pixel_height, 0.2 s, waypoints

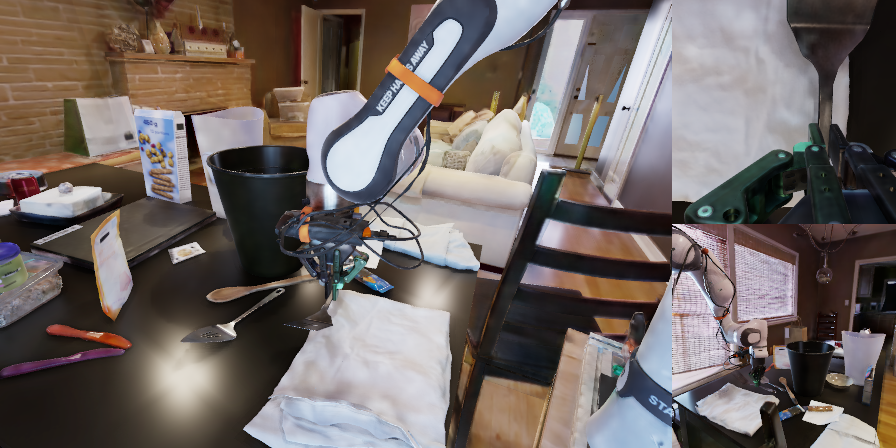R 8 385 554, 3 100 -4, -96 4 28, 11. Camera 479, 2 41 91, 100 -4 0

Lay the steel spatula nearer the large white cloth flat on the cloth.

R354293103502502505489
